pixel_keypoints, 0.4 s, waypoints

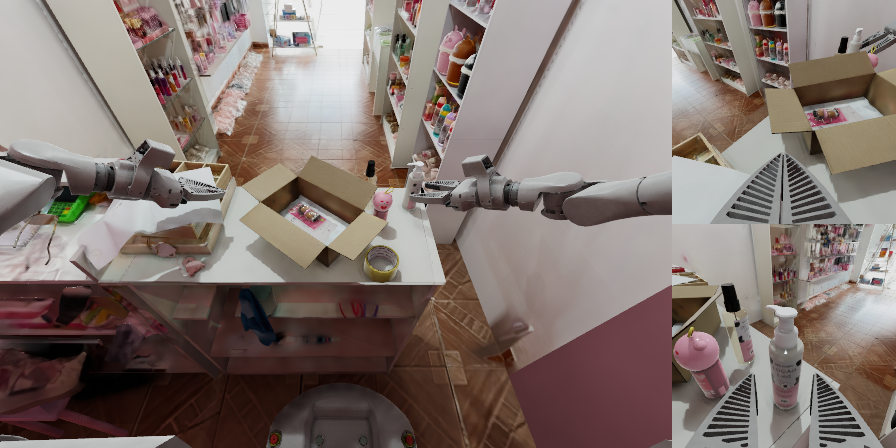R 260 -99 823, -61 -11 78, 71 -52 48, 73. L -314 -83 734, 56 3 83, 64 61 -46, 0. Base. Head 0 48. Camera 624, 0 -68 -74

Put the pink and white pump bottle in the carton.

R611451535566461529584439532 L338445500386457500383451500 B500500500
